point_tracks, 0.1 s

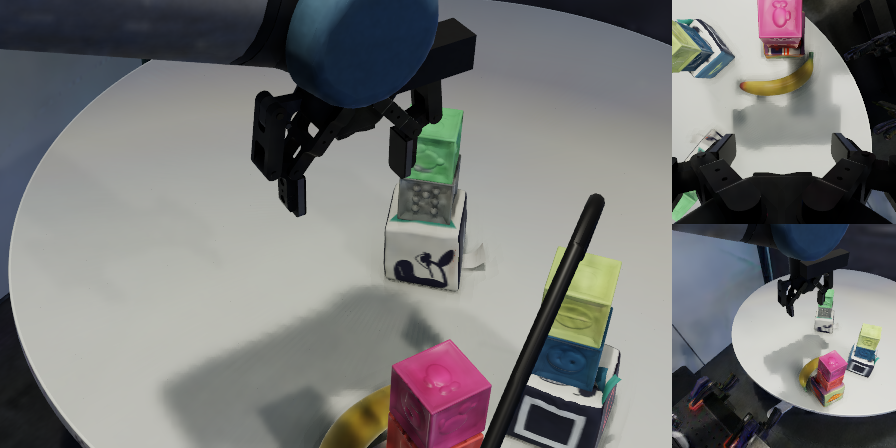R 10 -30 761, 0 75 66, -86 33 -38, 85. Camera 750, 0 -76 -65
0: (350.5, 47.0, 0.682)
1: (406.7, 163.2, 0.781)
2: (287.8, 206.7, 0.741)

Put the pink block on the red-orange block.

done
